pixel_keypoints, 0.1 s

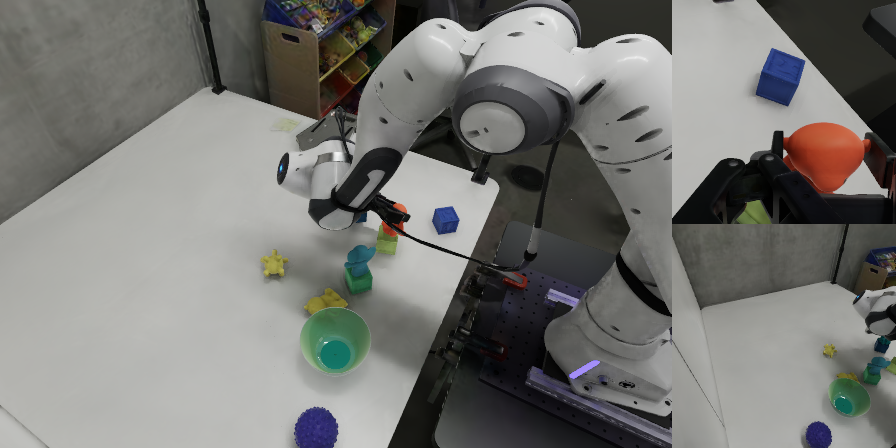R 160 -31 1028, 79 24 56, 39 50 -77, 61. Camera 892, 0 -66 -75

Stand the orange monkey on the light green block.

R521469515553479498561492529
